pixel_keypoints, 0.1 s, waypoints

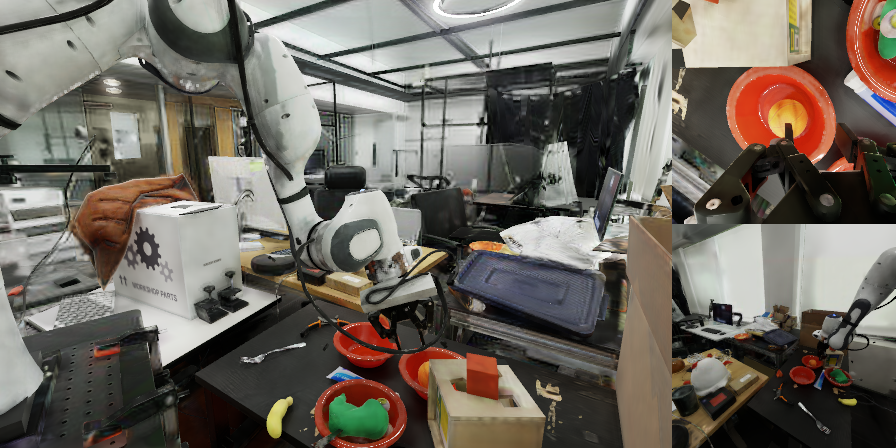R 161 257 696, 31 93 19, -95 29 14, 47. Camera 536, -2 -98 -22

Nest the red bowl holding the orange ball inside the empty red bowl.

R547611524581675523549690523
